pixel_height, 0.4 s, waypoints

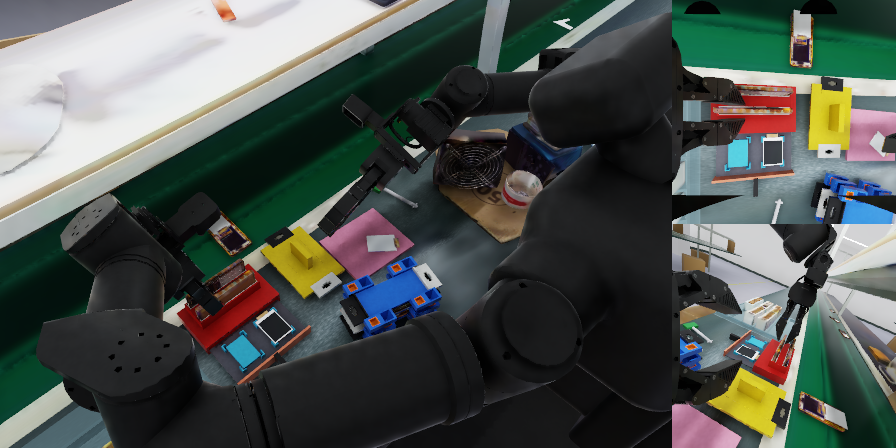R -17 708 579, -67 44 -59, 1 81 59, 72. L -216 786 481, 19 96 18, 68 0 -73, 20. Camera 862, 0 77 64, 100 0 0

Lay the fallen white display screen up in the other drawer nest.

R336230138513479504501 L204291115500500500500
